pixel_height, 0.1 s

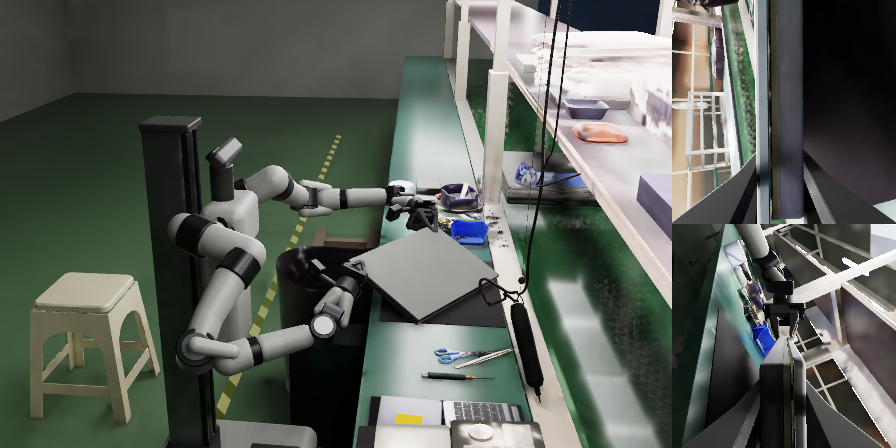R 59 740 1706, 34 -15 93, 29 -92 -25, 23. L 275 737 1945, 32 34 -89, -27 93 26, 22. Base. Camera 832, 0 34 94, 100 0 0

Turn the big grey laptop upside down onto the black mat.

R360266095501500501477 L433232098501501501478 B500500500
